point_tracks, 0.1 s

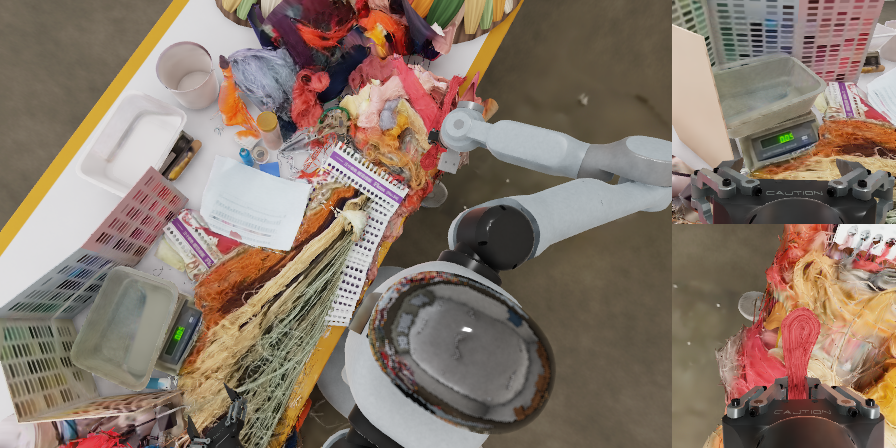R 289 -228 1279, 2 -8 100, -96 -29 -1, 18. L -288 389 1000, -55 -46 70, 73 -66 14, 101. Camera 1265, 0 -23 -97
0: (447.1, 139.4, 1.160)
1: (443.8, 145.9, 1.280)
2: (430.9, 141.9, 1.279)
10: (226.7, 442.1, 0.915)
11: (227.4, 379.7, 1.008)
12: (185.3, 418.7, 0.991)

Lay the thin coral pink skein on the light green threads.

0: (445.3, 138.4, 1.157)
1: (438.3, 143.6, 1.277)
2: (431.6, 141.6, 1.277)
